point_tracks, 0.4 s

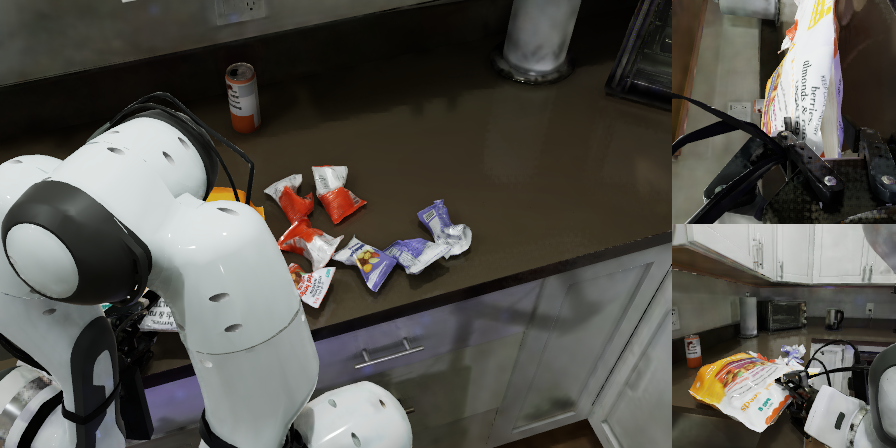R -273 131 1166, 44 -57 70, 0 78 63, 53. Camera 1047, 0 -65 -76
0: (104.0, 365.5, 1.082)
1: (151.8, 292.9, 1.143)
2: (159.2, 327.1, 1.189)

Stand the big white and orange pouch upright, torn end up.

0: (100.9, 351.4, 1.065)
1: (152.9, 294.2, 1.146)
2: (154.8, 304.3, 1.158)
